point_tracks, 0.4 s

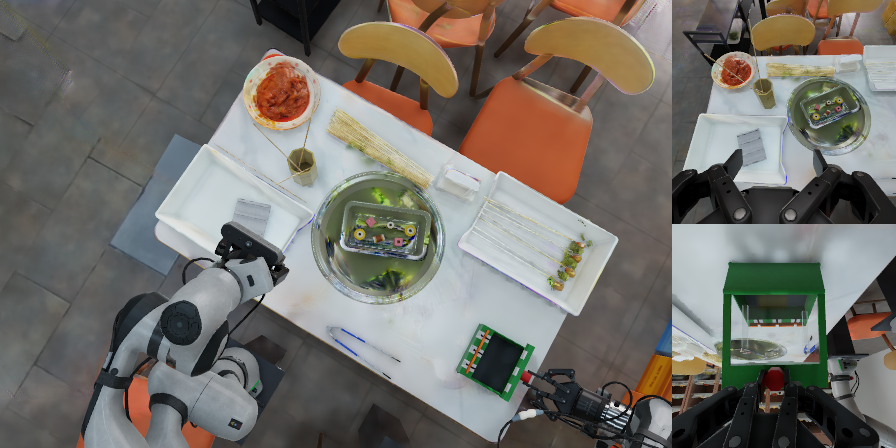R 492 393 1239, -74 -29 61, -46 88 -14, 27. L -156 53 1078, 24 -29 93, 86 51 -6, 90. Camera 1475, 0 -14 -99
0: (579.9, 403.6, 1.166)
1: (534.1, 370.9, 1.243)
2: (526.7, 388.0, 1.236)
10: (242.3, 268.7, 0.967)
11: (286.3, 261.0, 1.074)
12: (244.1, 235.3, 1.081)

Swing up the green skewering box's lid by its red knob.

0: (605.8, 414.9, 1.184)
1: (559.0, 381.4, 1.252)
2: (551.8, 397.8, 1.246)
